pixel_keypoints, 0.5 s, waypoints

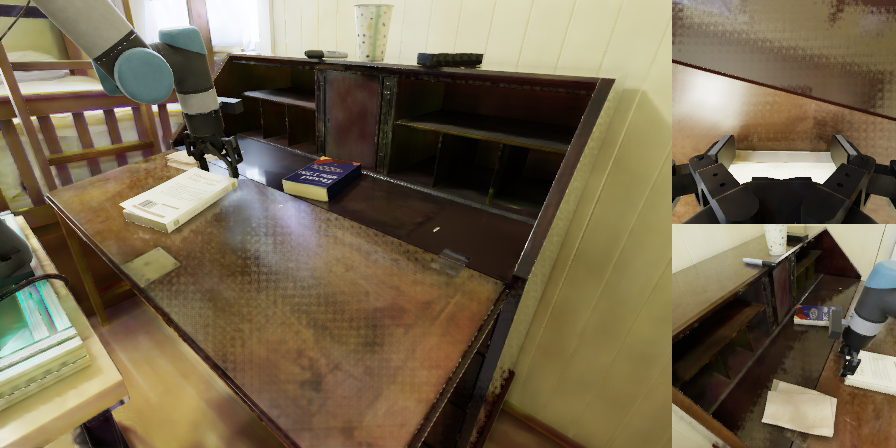R -277 -118 806, 4 81 59, 90 23 -38, 84. Camera 294, 2 -88 -47

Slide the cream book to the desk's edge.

R362358466358428470393443461
